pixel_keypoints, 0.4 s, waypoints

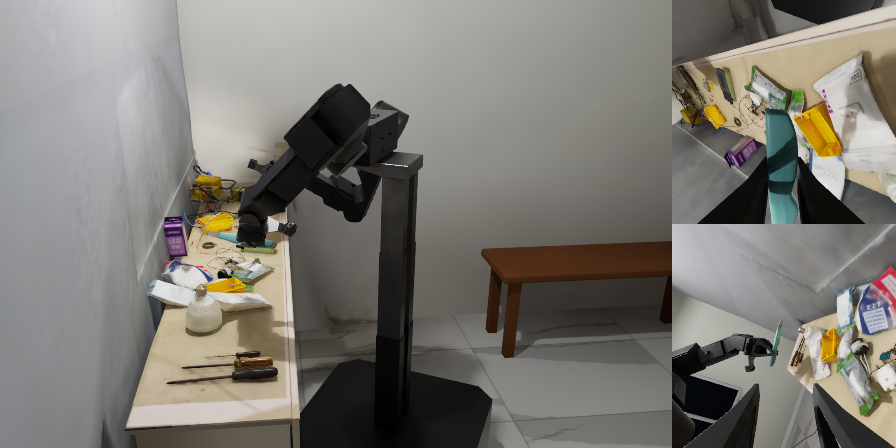R -234 -124 1968, -40 31 -86, -37 81 46, 41. L -211 43 1611, -9 51 85, -13 84 -52, 21. Base. Camera 787, 0 -94 -34

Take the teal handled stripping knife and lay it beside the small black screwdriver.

R444426502430426501423454503 L416503461416564447417556444 B500500500
